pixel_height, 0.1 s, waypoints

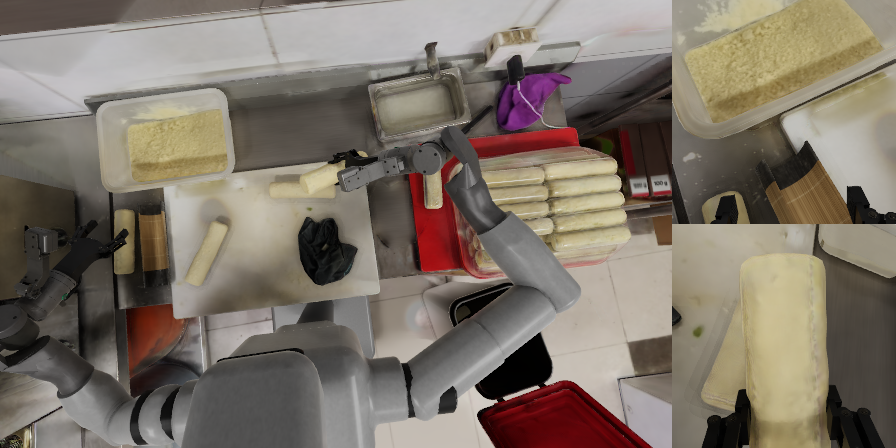R 3 777 196, -75 66 4, -30 -38 87, 46. L -543 768 55, 22 60 77, 96 -1 -27, 72. Camera 952, 0 100 9, 100 0 0

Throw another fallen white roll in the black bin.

R342179178500498503495
